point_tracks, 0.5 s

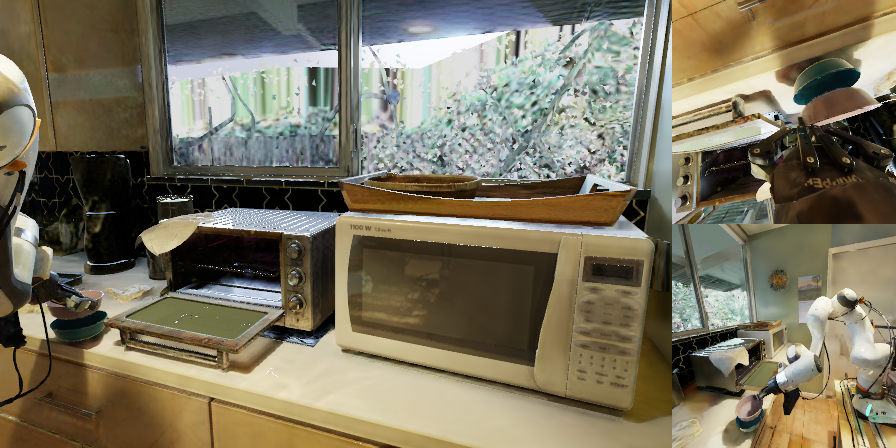R -561 183 932, 30 46 83, -82 -32 47, 6. Camera 434, -1 -98 -18
0: (42.1, 287.1, 0.832)
1: (92.8, 306.9, 0.926)
2: (86.7, 302.1, 0.939)

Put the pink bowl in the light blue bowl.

0: (43.3, 299.7, 0.840)
1: (93.4, 317.1, 0.935)
2: (89.0, 313.3, 0.945)
